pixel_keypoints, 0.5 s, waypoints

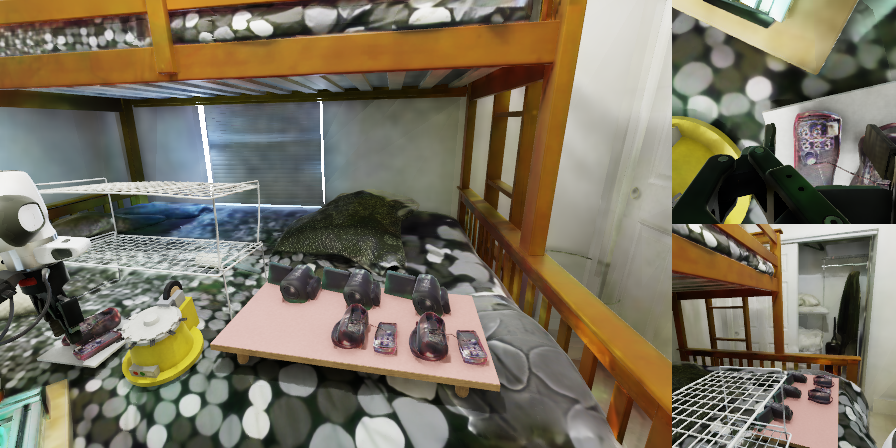R -563 235 700, 12 94 30, -88 -4 48, 66. Camera 509, -2 -95 -30

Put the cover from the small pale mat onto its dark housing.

R219582519252660526232650519
